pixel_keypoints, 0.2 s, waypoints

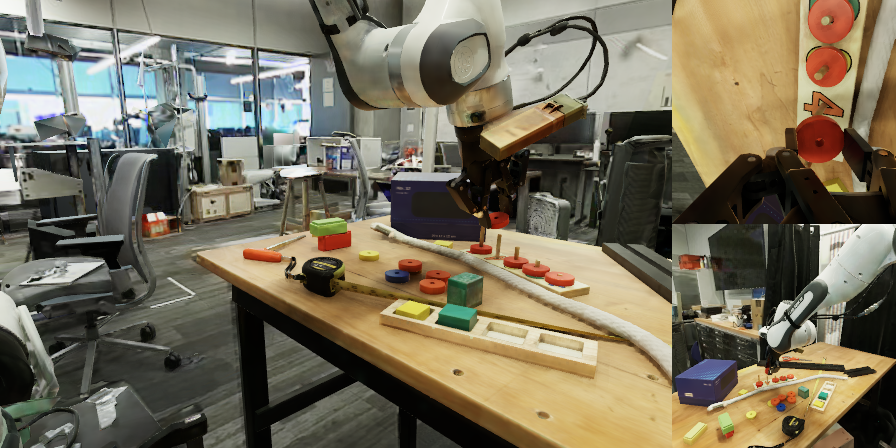R 253 -14 673, 32 82 47, -87 46 -21, 35. Camera 220, -1 -98 -21

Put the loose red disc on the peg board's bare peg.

R647388495664484494654494506
